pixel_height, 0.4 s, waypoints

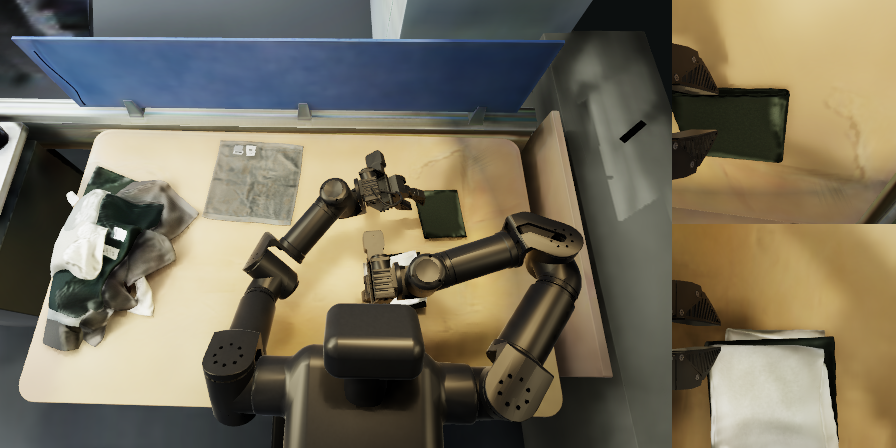R 109 1069 194, 0 100 0, 99 0 10, 21. L 241 1093 488, 59 80 9, 79 -60 12, 34. Camera 1200, 0 93 36, 100 0 0

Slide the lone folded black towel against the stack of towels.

R376298131499500501501 L418204106501500501499
